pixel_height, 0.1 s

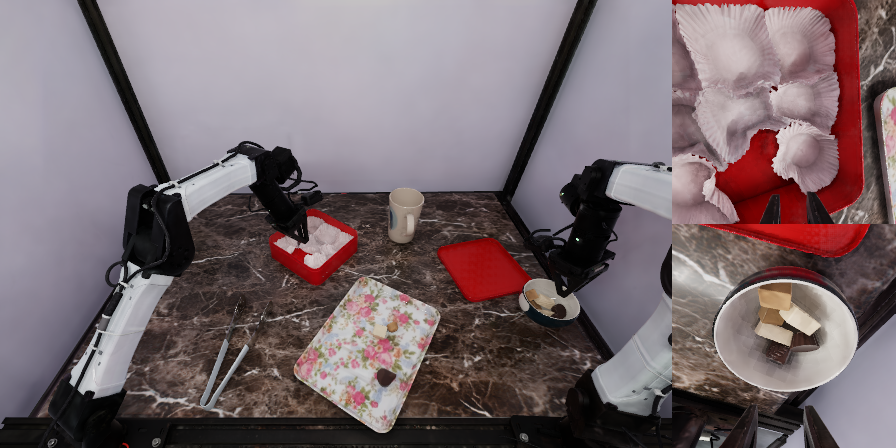R 470 537 415, 5 98 -17, 90 3 43, 32. L -94 560 599, 43 90 -4, 66 -34 -67, 18. Camera 652, -1 65 76, 100 1 0

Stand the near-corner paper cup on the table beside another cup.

R568288115500500500499 L304251058490499511501
